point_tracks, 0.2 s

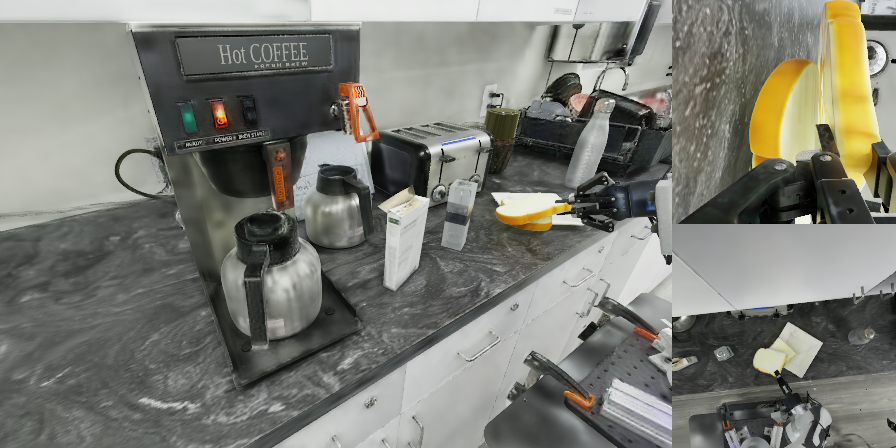R 517 -38 738, -76 10 65, -34 -90 -26, 19. Camera 426, -3 -87 -49
0: (633.3, 199.6, 0.660)
1: (563.6, 214.9, 0.743)
2: (561.0, 199.4, 0.733)

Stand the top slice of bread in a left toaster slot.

0: (638.6, 179.8, 0.640)
1: (565.6, 193.8, 0.720)
2: (564.2, 185.3, 0.714)
